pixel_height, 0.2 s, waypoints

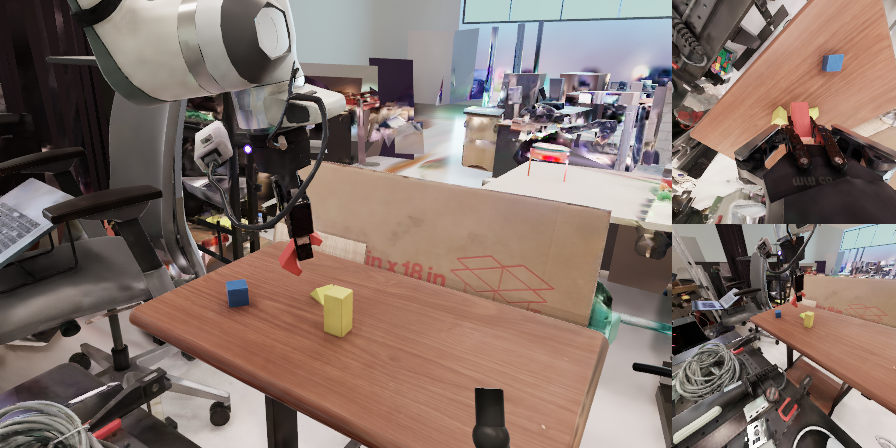R -46 254 605, 16 99 4, -24 0 97, 30. Camera 369, 0 34 94, 100 0 0

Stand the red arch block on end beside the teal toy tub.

R294244101505492479470
